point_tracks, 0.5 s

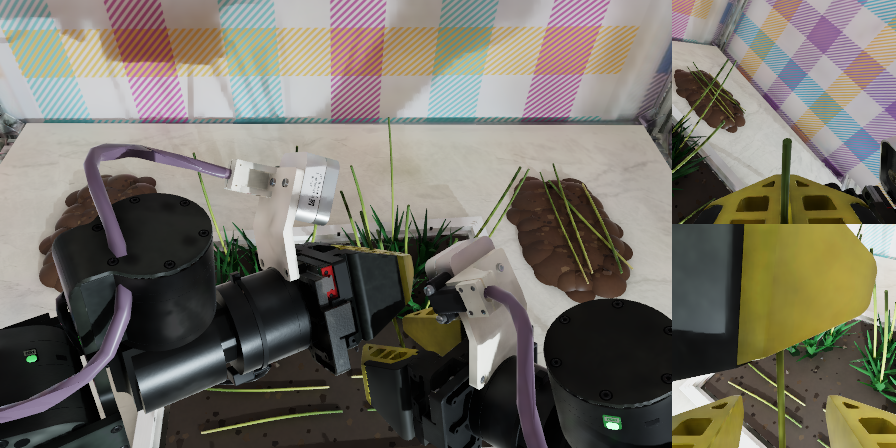R 45 90 409, -65 -22 73, 74 -37 56, 38. L 45 31 394, 85 -27 45, 48 9 -87, 2. Camera 585, 0 -68 -73
0: (542.9, 419.9, 0.322)
1: (368.0, 363.3, 0.393)
2: (420.8, 324.9, 0.425)
10: (244.9, 324.5, 0.340)
11: (406.7, 269.5, 0.384)
12: (389.3, 264.8, 0.403)

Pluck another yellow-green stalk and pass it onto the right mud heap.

0: (532.6, 424.7, 0.330)
1: (361.9, 375.8, 0.401)
2: (413.8, 334.9, 0.435)
10: (245.1, 325.0, 0.340)
11: (406.3, 269.9, 0.385)
12: (390.0, 265.4, 0.403)
